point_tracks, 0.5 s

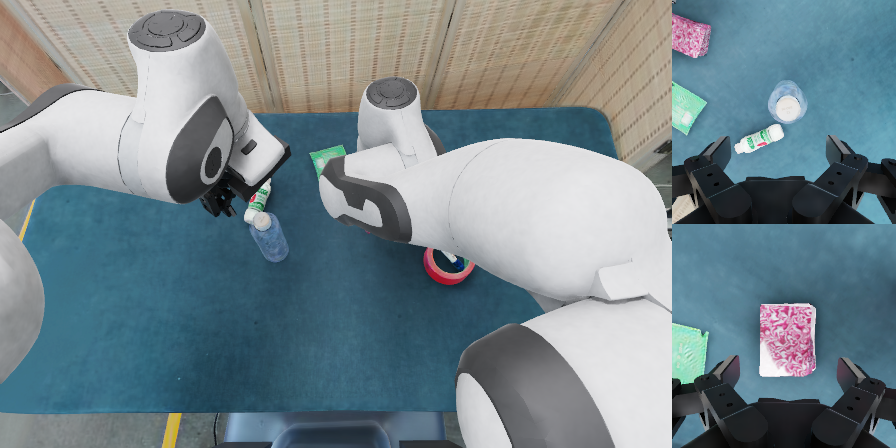R 85 -56 843, 3 38 93, 50 79 -34, 85. L -146 -55 666, 3 38 93, -62 73 -28, 85. Camera 843, -3 -38 -92
0: (380.1, 169.2, 0.732)
1: (362.9, 179.2, 0.861)
2: (389.6, 217.3, 0.825)
10: (229.6, 152.4, 0.555)
11: (227.5, 214.1, 0.651)
12: (270.0, 169.6, 0.681)

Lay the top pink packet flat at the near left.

0: (380.7, 174.3, 0.754)
1: (363.8, 183.3, 0.883)
2: (390.0, 220.4, 0.847)
10: (229.7, 153.1, 0.555)
11: (227.5, 214.9, 0.651)
12: (269.9, 170.4, 0.681)
